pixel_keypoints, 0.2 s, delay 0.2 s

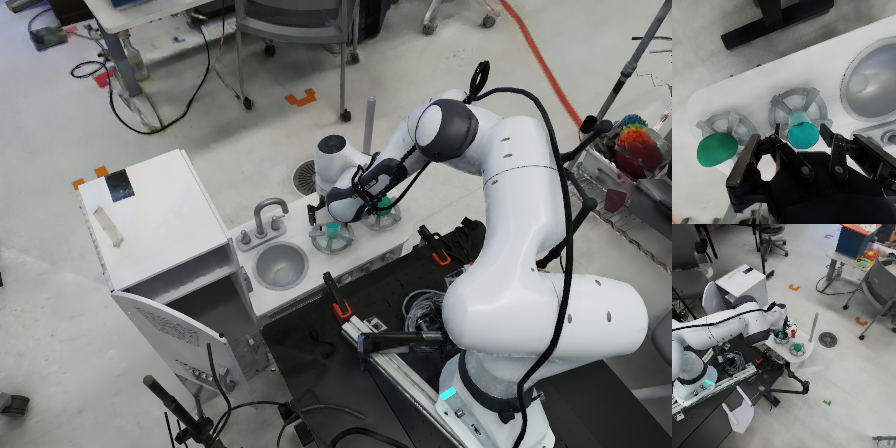R -8 4 1431, 0 57 82, -98 16 -11, 72. Camera 1240, 0 -57 -82

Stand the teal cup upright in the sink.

R497465505506499503488504506
